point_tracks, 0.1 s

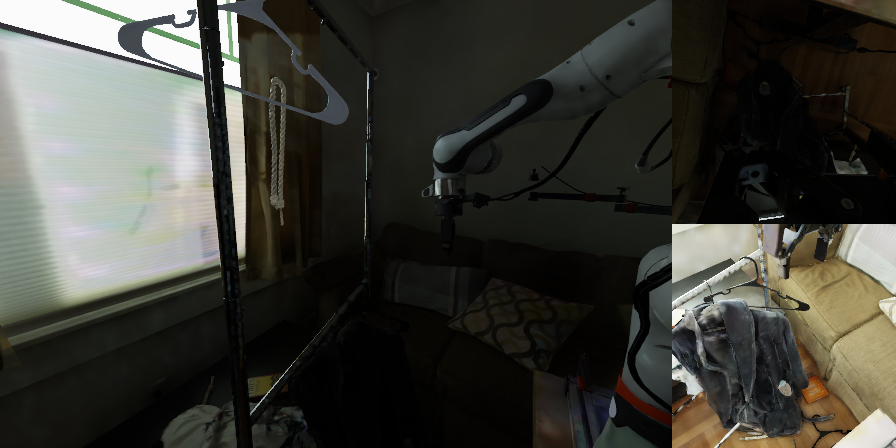R 323 91 779, -1 100 3, -45 3 -89, 83. Camera 824, 0 -98 -19
0: (448.4, 213.8, 0.775)
1: (449.0, 253.1, 0.825)
2: (446.0, 257.8, 0.733)

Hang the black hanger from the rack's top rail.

0: (444.1, 236.1, 0.839)
1: (438.1, 270.6, 0.894)
2: (441.1, 277.4, 0.802)
